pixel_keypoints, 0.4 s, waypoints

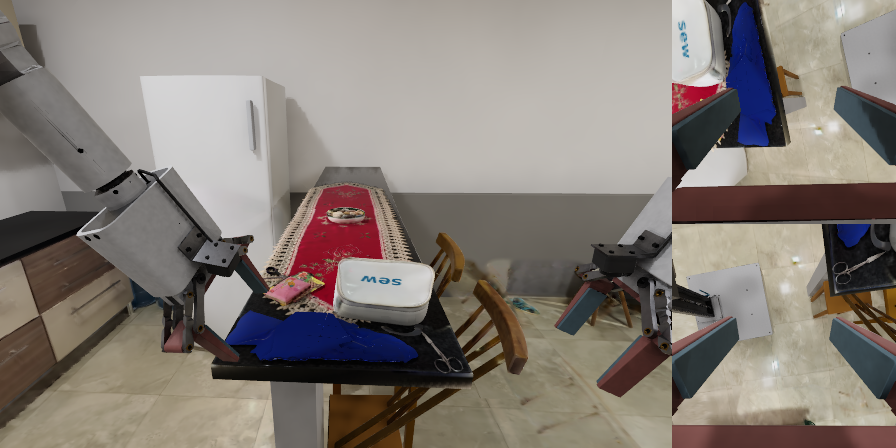R 257 139 333, -35 86 37, 19 -32 93, 78. L -102 115 374, 37 73 58, -22 67 -71, 78. Base. Head 0 19. Camera 367, 0 -95 -32

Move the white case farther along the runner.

R829558498773755500723655500 L348544499395709499429597499 B520499500
